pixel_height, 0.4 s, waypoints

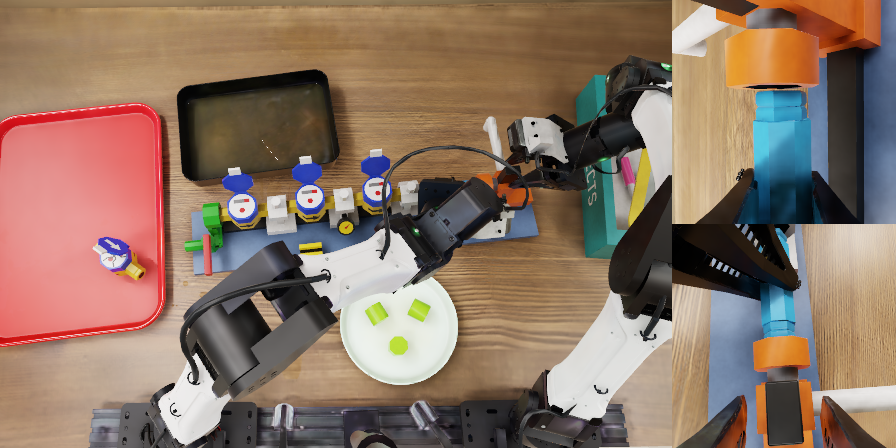R 273 789 341, -64 77 -3, -4 0 100, 37. L 179 831 326, 30 66 69, 8 70 -71, 24. Camera 906, 0 95 31, 100 0 0

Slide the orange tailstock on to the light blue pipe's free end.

R515173117500500500499 L446190078500499500489
